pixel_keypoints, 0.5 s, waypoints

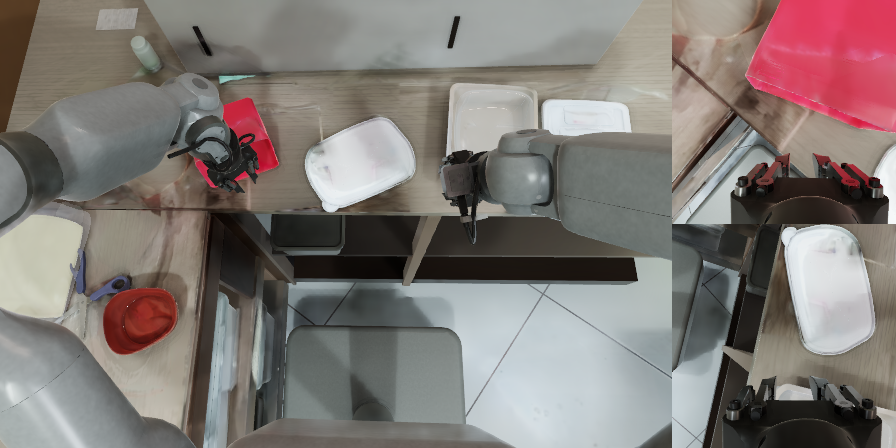R 199 -76 863, -10 -3 99, -21 -98 -5, 39. L -175 -76 925, 8 27 96, 76 -64 12, 28. Camera 918, -7 -30 -95

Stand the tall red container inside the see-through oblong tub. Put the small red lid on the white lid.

R595432527555463509542416491 L322417493358435496341468491
